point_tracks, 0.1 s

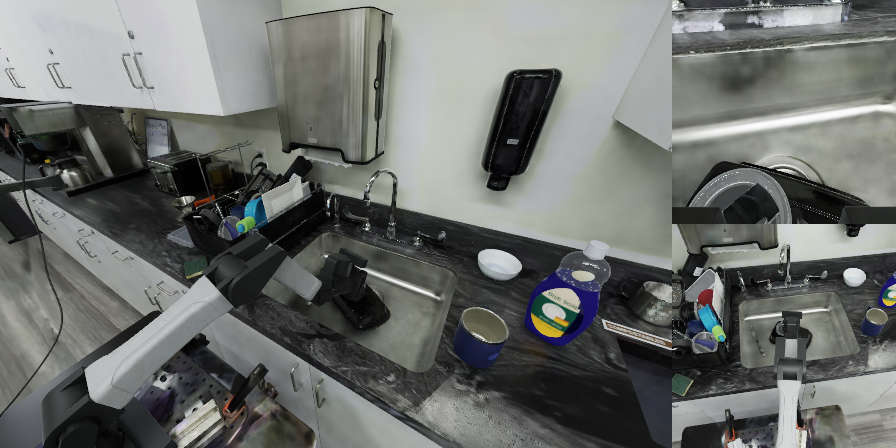R 80 229 870, 62 5 78, 73 33 -60, 25. Camera 721, -3 -85 -52
0: (337.9, 296.8, 0.776)
1: (354.3, 287.5, 0.883)
2: (364.6, 293.9, 0.856)

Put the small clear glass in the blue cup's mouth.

0: (338.9, 295.6, 0.776)
1: (356.2, 287.0, 0.881)
2: (364.4, 292.1, 0.859)
